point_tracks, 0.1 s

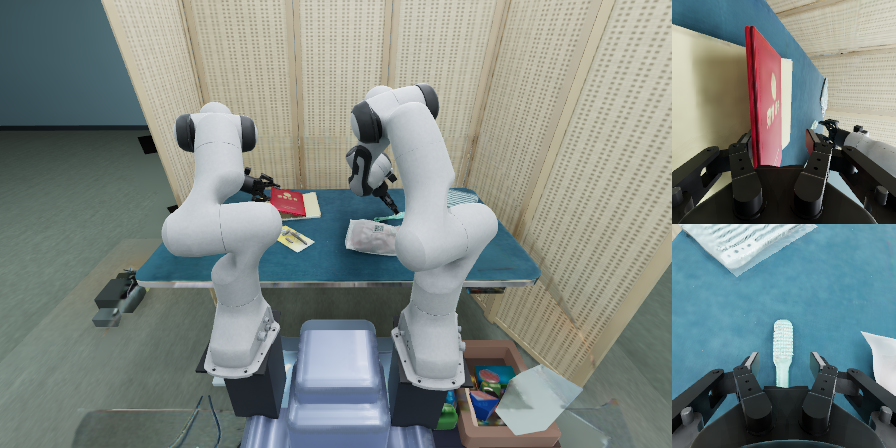R 247 -69 1382, 57 64 52, 25 47 -85, 60. L -272 -137 1438, 89 29 36, 43 -80 -42, 57. Camera 728, 0 -85 -53
0: (379.2, 188.9, 1.319)
1: (389.3, 204.3, 1.416)
2: (396.7, 212.3, 1.348)
10: (249.4, 184.8, 1.394)
11: (278.6, 186.4, 1.422)
12: (272.6, 200.7, 1.454)

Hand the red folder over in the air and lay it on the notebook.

0: (378.0, 188.3, 1.318)
1: (387.8, 203.2, 1.417)
2: (394.9, 211.8, 1.351)
10: (249.4, 185.4, 1.394)
11: (279.8, 184.3, 1.416)
12: (271.6, 203.8, 1.460)
